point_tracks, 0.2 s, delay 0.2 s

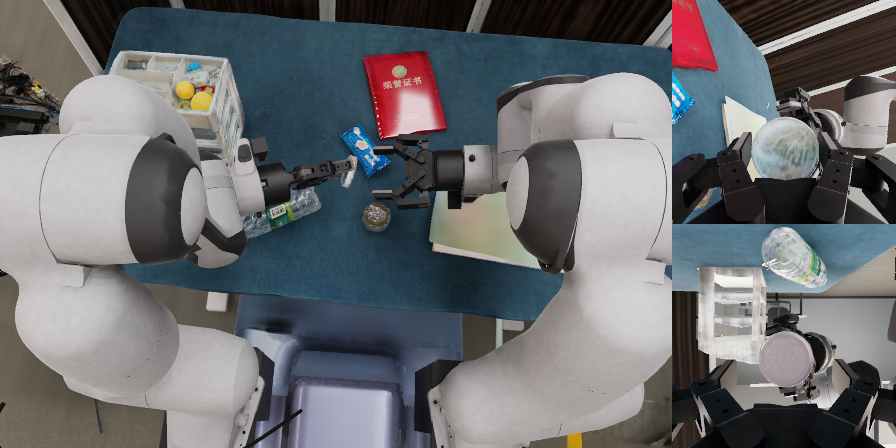R 76 -97 990, -99 0 17, -6 94 -34, 80. L 11 -102 989, 95 -23 22, 21 -7 -98, 56. Camera 1077, 0 -34 -94
0: (442.8, 170.6, 0.969)
1: (377.8, 148.0, 1.007)
2: (376.2, 196.6, 0.973)
10: (278.9, 182.8, 0.963)
11: (346.3, 165.5, 0.953)
12: (337.4, 172.6, 1.026)

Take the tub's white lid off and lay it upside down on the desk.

0: (439.0, 169.0, 0.972)
1: (374.2, 140.7, 0.995)
2: (372.0, 192.3, 0.960)
10: (277.3, 187.4, 0.961)
11: (338.8, 160.4, 0.962)
12: (338.0, 168.2, 0.996)
